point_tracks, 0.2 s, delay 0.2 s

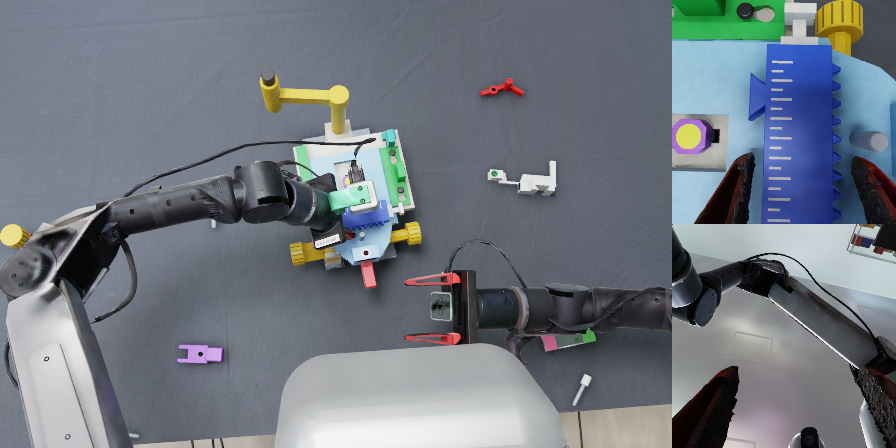R 109 116 794, -98 -1 -22, 0 100 -7, 63. L 16 -8 953, 49 14 86, 18 95 -25, 55. Camera 1035, 0 -26 -97
0: (498.3, 308.1, 0.820)
1: (416.5, 278.9, 0.797)
2: (417.3, 340.9, 0.791)
10: (306.4, 207.2, 0.850)
11: (350.1, 241.2, 0.944)
12: (341.7, 197.5, 0.962)

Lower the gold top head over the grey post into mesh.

0: (498.2, 308.2, 0.821)
1: (416.4, 278.9, 0.798)
2: (417.3, 341.0, 0.791)
10: (300.0, 204.9, 0.834)
11: (344.9, 239.8, 0.928)
12: (336.2, 194.9, 0.947)
